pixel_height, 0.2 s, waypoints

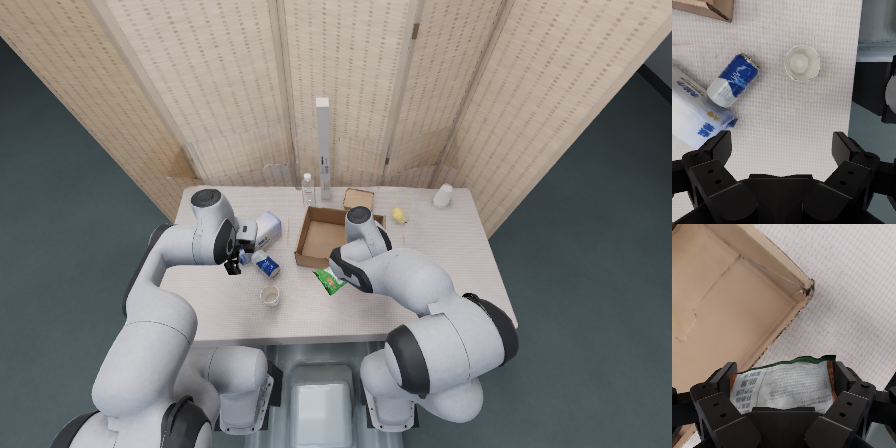R 109 1021 487, 11 99 3, 54 -4 -84, 80. L -305 887 429, -2 100 -1, 2 0 -100, 85. Camera 1197, 1 84 54, 100 -1 0

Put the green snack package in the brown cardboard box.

R357252170495529498499
